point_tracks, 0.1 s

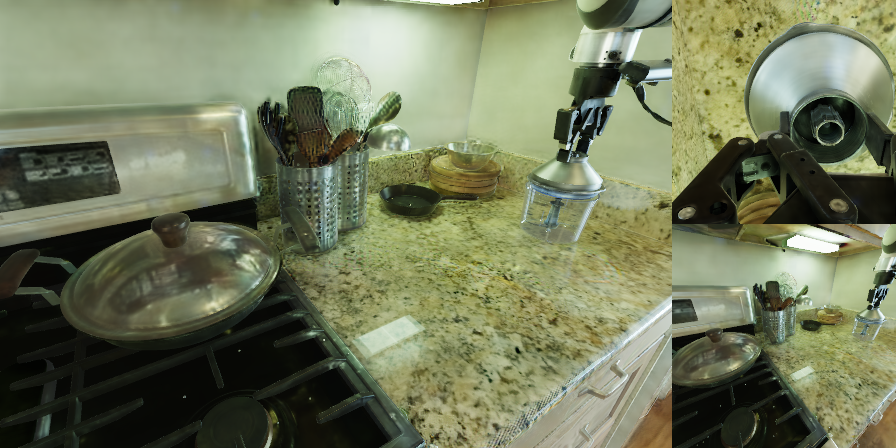R 479 -139 692, 1 90 44, -88 21 -42, 56. Camera 366, 0 -89 -45
0: (591.6, 92.5, 0.639)
1: (583.3, 153.2, 0.708)
2: (561.0, 158.1, 0.676)

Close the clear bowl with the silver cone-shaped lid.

0: (590.0, 99.5, 0.642)
1: (575.8, 160.6, 0.703)
2: (565.5, 163.0, 0.688)
